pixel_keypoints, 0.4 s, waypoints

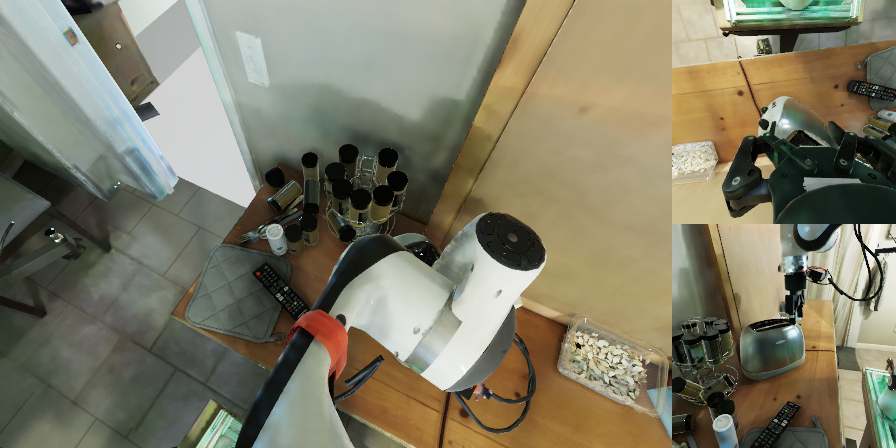R 145 185 645, -6 49 87, -83 -51 22, 88. Camera 853, 0 -48 -88

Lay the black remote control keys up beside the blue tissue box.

R583619526589680516544617528
